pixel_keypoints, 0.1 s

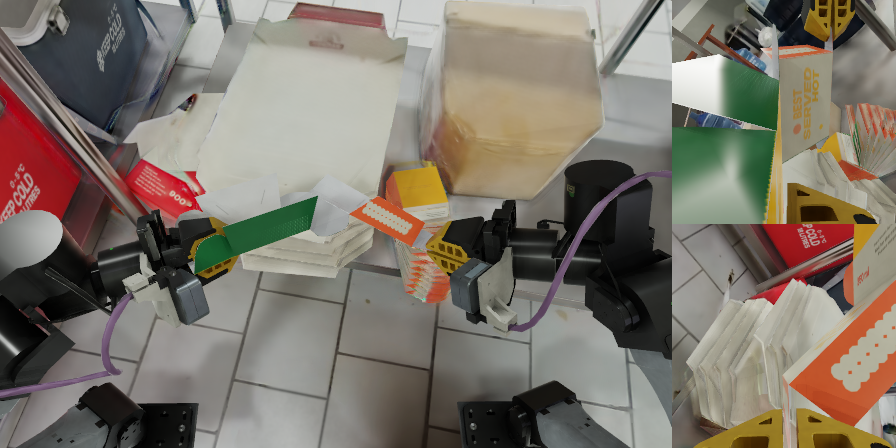R 120 29 565, -87 -5 49, -22 -86 -47, 1. L -114 19 521, 93 -27 26, 16 90 40, 2. Camera 875, 0 -43 -90

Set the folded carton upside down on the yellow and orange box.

R715550472605553477604532487 L297577518407530506402509513
